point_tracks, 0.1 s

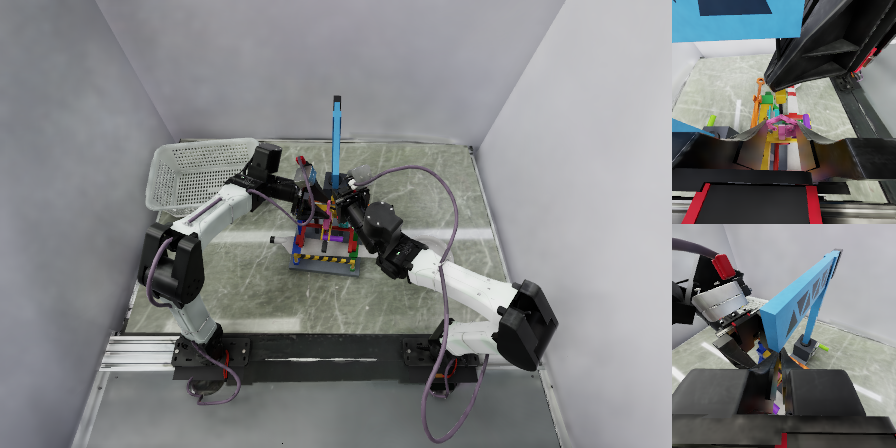R -2 -82 807, -49 -75 44, 87 -41 27, 3. L -25 -44 873, 96 23 14, -12 85 -51, 45. Camera 952, 2 -50 -86
0: (360.7, 227.8, 0.754)
1: (330.9, 192.5, 0.804)
2: (339.2, 188.9, 0.810)
10: (281.9, 196.7, 0.856)
11: (324.9, 217.8, 0.856)
12: (328.4, 197.6, 0.889)

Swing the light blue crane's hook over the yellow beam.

0: (356.2, 227.1, 0.756)
1: (326.6, 191.6, 0.804)
2: (333.6, 188.4, 0.809)
10: (281.9, 196.8, 0.856)
11: (326.1, 210.7, 0.868)
12: (327.1, 204.5, 0.878)
